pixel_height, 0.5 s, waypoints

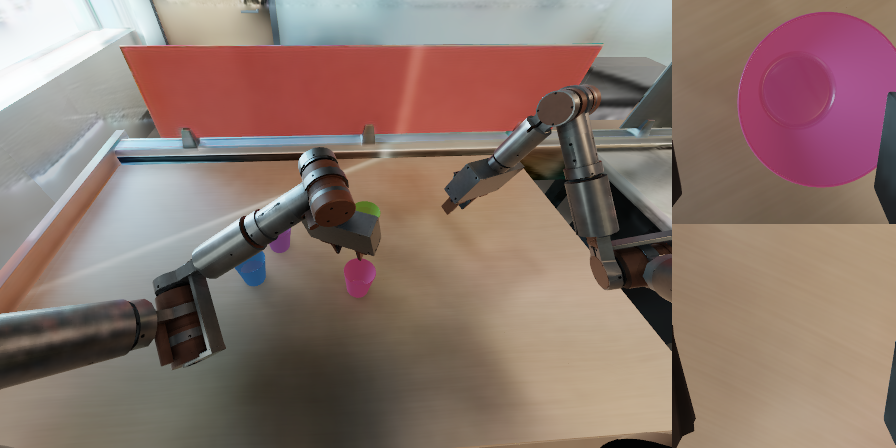R 303 486 514, -23 96 18, 87 12 48, 43. L 41 520 397, 22 95 20, 90 -11 -43, 46. Base. Head 0 47. Camera 678, 1 74 68, 100 -2 0

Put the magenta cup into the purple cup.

R455205192500500500501 L353250159500501500499 B500500500
